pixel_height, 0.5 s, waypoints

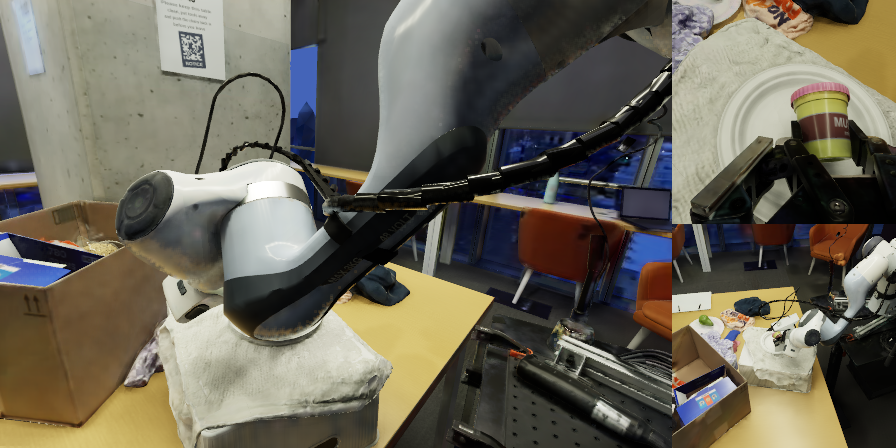R -92 313 524, 23 68 69, 96 -3 -29, 41. Camera 516, 1 30 95, 100 -4 0

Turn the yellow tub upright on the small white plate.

R272298203507502500460
